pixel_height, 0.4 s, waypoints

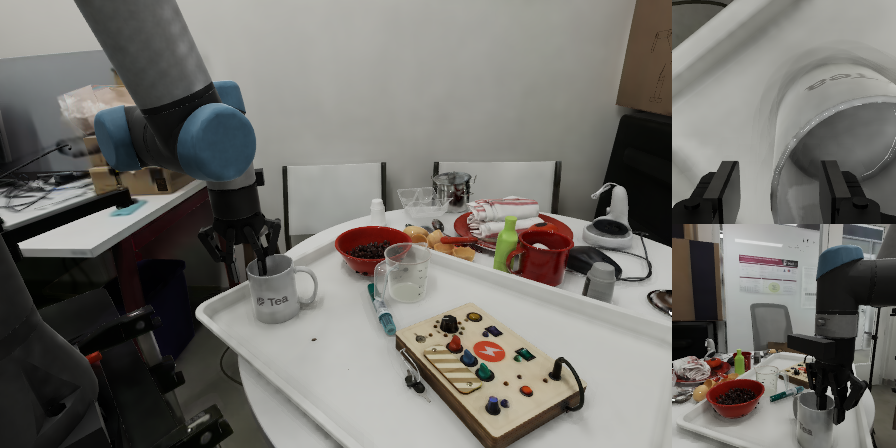R -176 307 550, -1 100 0, 99 1 14, 34. Camera 406, -3 39 92, 100 8 0

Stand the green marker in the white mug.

R244246143500500500512
